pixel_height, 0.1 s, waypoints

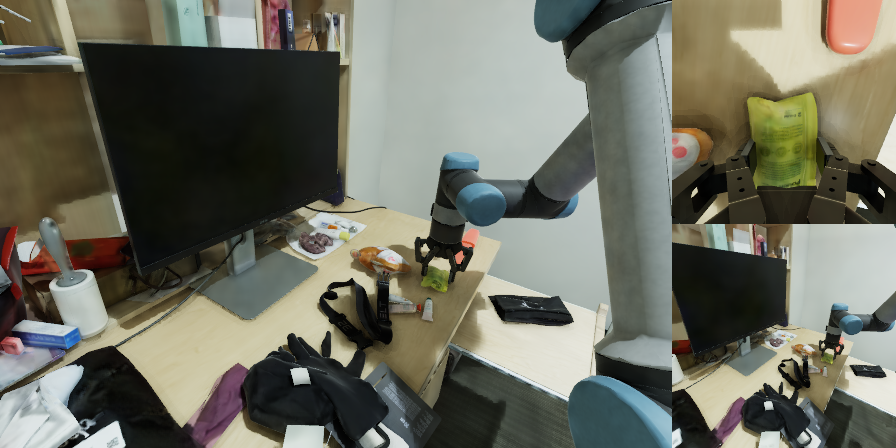R 271 502 728, 0 100 0, 94 0 -34, 50. Camera 523, 2 45 89, 100 -3 0

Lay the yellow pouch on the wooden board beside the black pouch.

R439269038501500500499
